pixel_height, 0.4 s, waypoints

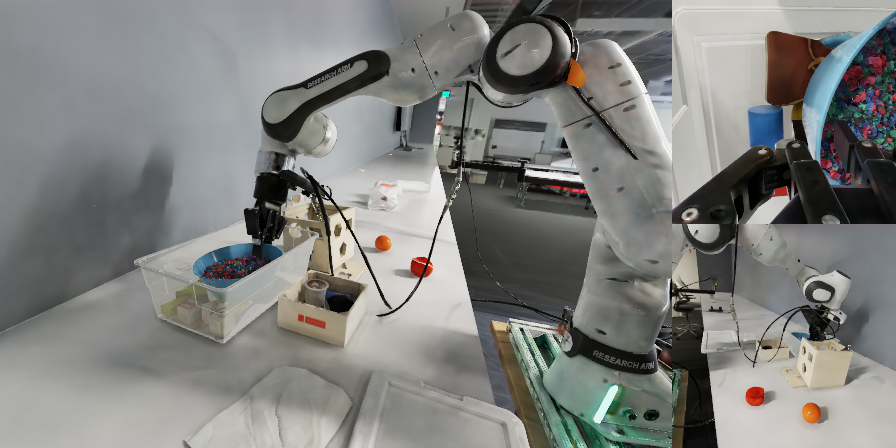R -144 284 681, -7 93 -36, -41 -36 -84, 27. Camera 362, 2 29 96, 100 -8 0

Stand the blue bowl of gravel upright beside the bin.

R263250081501500499499
